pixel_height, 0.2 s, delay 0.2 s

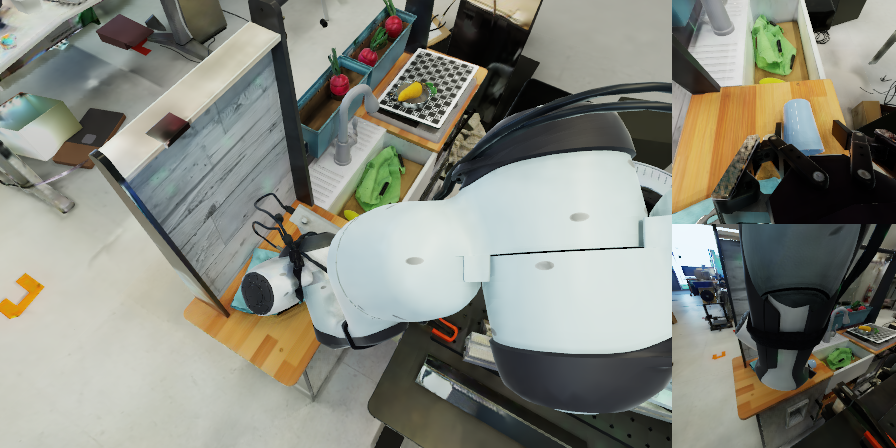R 9 826 418, 38 72 57, 83 0 -56, 68. Camera 848, 0 86 52, 100 0 0

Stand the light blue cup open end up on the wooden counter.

R340253021500499501456
